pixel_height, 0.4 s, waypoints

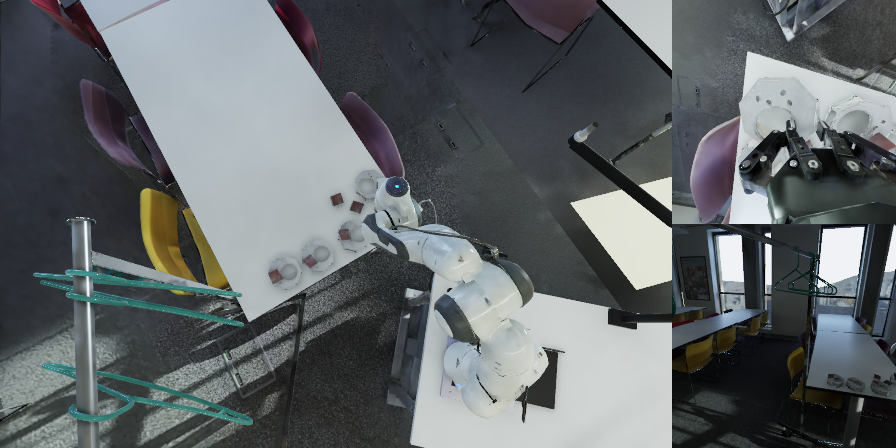R 168 1380 394, -3 100 2, -69 -1 -72, 38. Camera 1442, 0 97 26, 100 0 0

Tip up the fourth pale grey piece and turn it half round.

R380206064497611500462
